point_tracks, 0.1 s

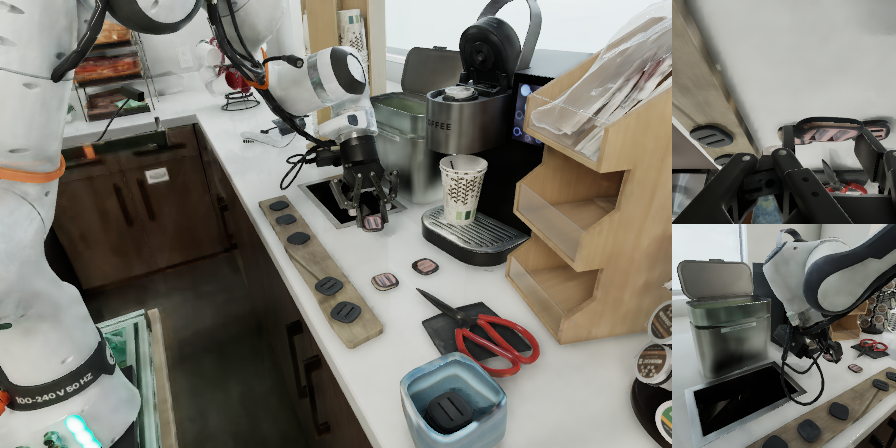R 72 -6 829, 18 98 -11, 97 -16 18, 45. Camera 478, -9 -87 -49
0: (361.3, 162.1, 0.841)
1: (356.6, 223.5, 0.823)
2: (388.2, 218.3, 0.834)

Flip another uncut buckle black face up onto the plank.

0: (350.4, 159.8, 0.780)
1: (350.8, 223.4, 0.806)
2: (362.9, 221.4, 0.811)
